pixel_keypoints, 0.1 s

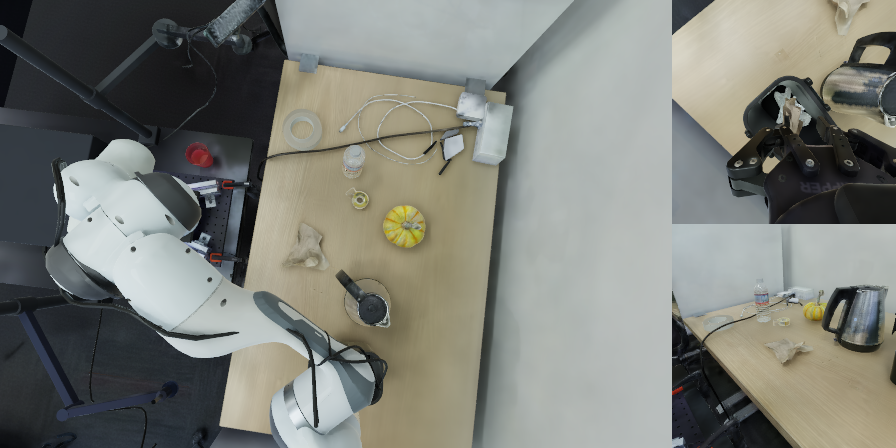R 2 368 827, 0 -4 100, 70 -72 -3, 46. Camera 1058, 1 -11 -99

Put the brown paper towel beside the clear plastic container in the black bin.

R484730503478710502492681504
